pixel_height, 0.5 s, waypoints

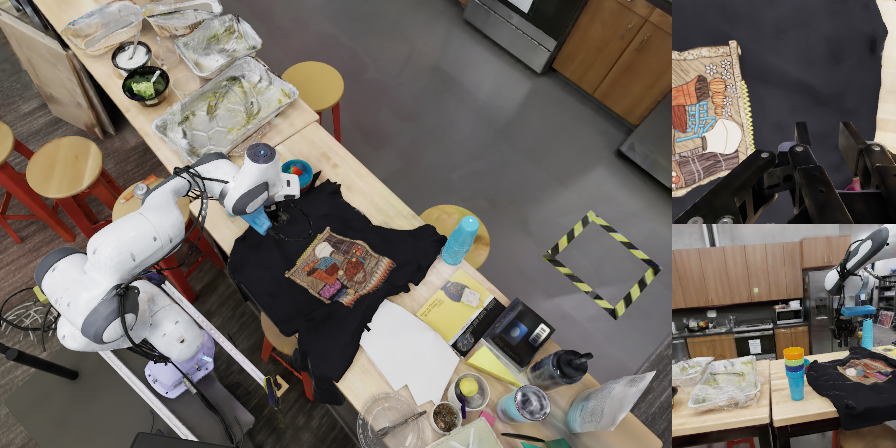R -182 1225 656, -5 100 1, -77 -4 64, 29. Camera 1449, 1 89 47, 100 -1 0

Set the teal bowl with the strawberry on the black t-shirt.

R304181150512504510501
